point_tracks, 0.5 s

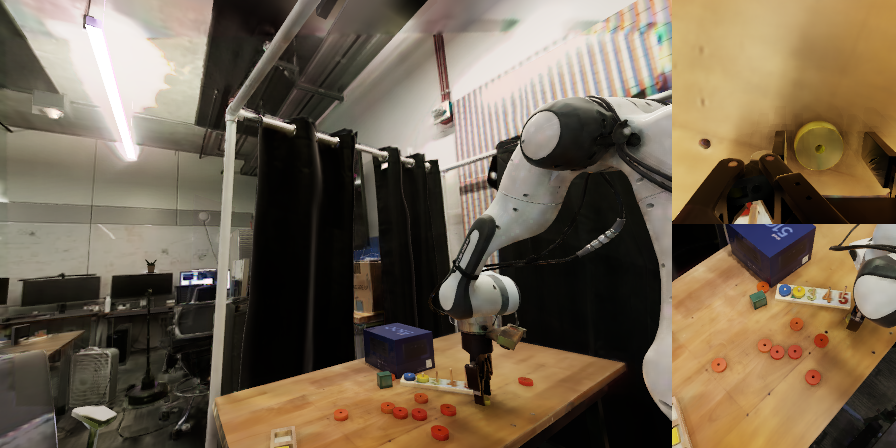R 383 449 707, 6 99 -15, -68 -7 -73, 55. Camera 379, -5 -99 14
0: (476.9, 347.9, 0.725)
1: (486.9, 391.0, 0.734)
2: (478.8, 402.4, 0.680)

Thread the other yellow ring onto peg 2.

0: (476.1, 349.4, 0.728)
1: (485.8, 392.3, 0.738)
2: (477.8, 403.6, 0.684)
